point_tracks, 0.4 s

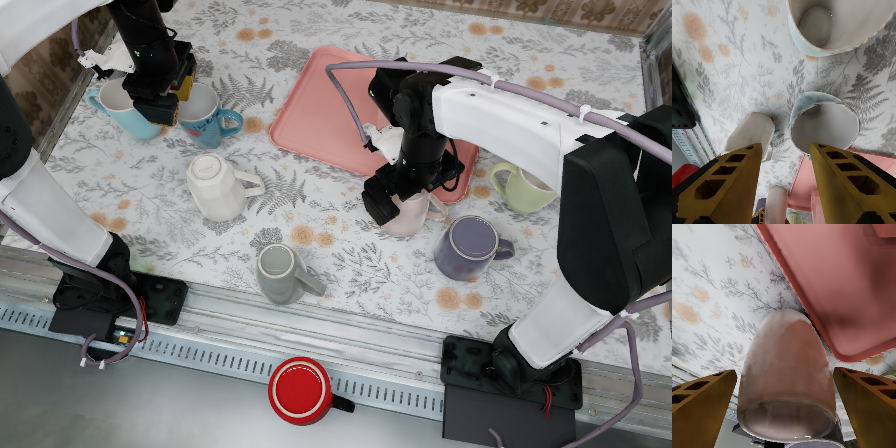R 116 -40 709, 1 44 90, 81 -52 25, 92. L -251 -183 698, -2 47 88, 19 -86 47, 45. Camera 701, 0 -41 -91
0: (420.5, 155.3, 0.602)
1: (380.8, 217.2, 0.696)
2: (435.2, 181.3, 0.723)
10: (149.3, 43.9, 0.592)
11: (183.2, 92.1, 0.713)
12: (168.3, 123.0, 0.683)

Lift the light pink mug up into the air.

0: (419.6, 155.1, 0.606)
1: (379.0, 215.4, 0.701)
2: (433.6, 179.4, 0.728)
10: (145.5, 35.9, 0.579)
11: (182.4, 83.1, 0.701)
12: (167.8, 115.7, 0.674)
